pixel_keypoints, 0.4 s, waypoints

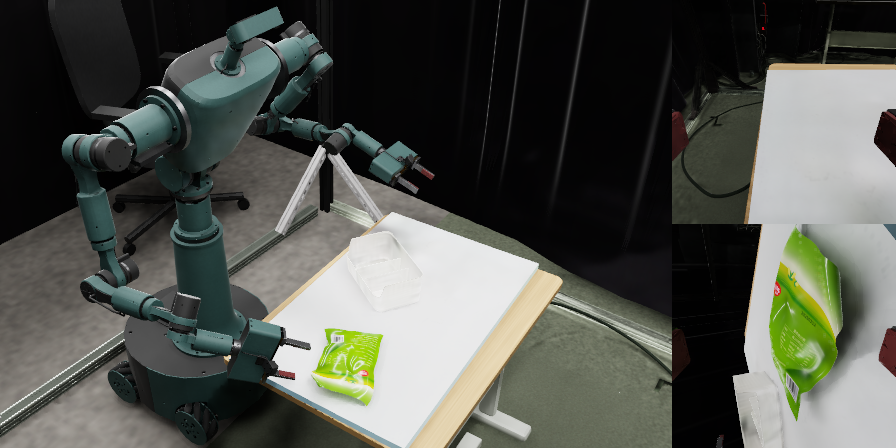R -89 314 1712, 91 26 32, -39 79 47, 86. L 255 -124 2208, 78 57 -26, -57 46 -68, 86. Camera 1315, 0 -83 -56

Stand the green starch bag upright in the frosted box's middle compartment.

R432703512489696512473741510 L553405501577450501594428501
